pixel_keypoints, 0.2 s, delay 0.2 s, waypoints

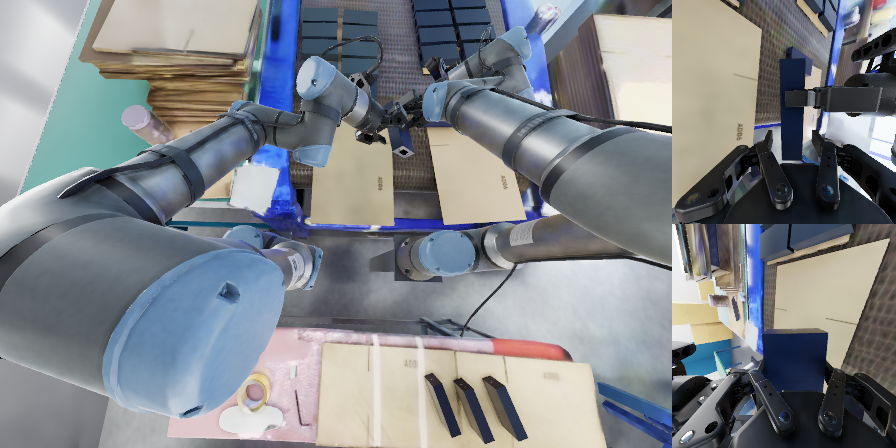R 185 -312 684, -70 25 67, 70 7 71, 77. L 169 -260 636, 70 6 71, 70 -25 -67, 62. Camera 911, 0 -22 -98

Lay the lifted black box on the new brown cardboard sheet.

R596316500554346521563357480 L509334441555345431524376464
